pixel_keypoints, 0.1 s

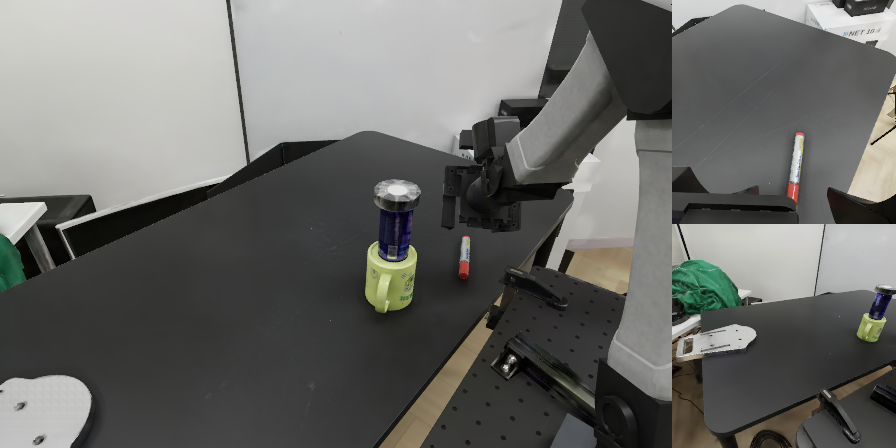R 244 6 765, 11 8 99, 99 6 -12, 73. Camera 540, 0 -83 -55

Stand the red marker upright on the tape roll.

R642499540607499537660510526
